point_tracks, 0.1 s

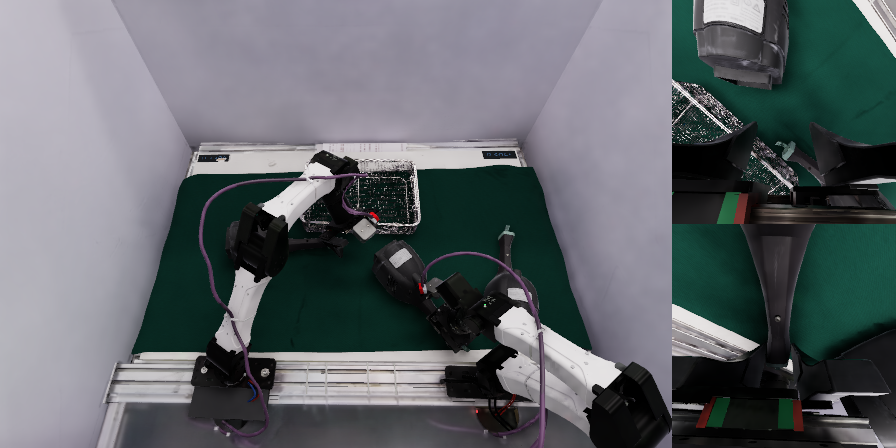R 298 284 930, -6 37 93, 78 -56 27, 40. L 44 52 1001, 45 80 40, -72 59 -37, 86. Camera 964, -4 -54 -84
0: (475.6, 333.5, 0.818)
1: (447.4, 345.7, 0.922)
2: (464.1, 330.4, 0.938)
10: (332.0, 206.7, 0.953)
11: (338.1, 255.6, 0.981)
12: (365.9, 231.6, 1.021)

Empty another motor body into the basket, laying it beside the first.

0: (475.5, 334.3, 0.815)
1: (449.4, 342.1, 0.922)
2: (454.5, 336.6, 0.929)
10: (337.3, 208.1, 0.959)
11: (343.9, 256.7, 0.986)
12: (371.6, 232.6, 1.023)
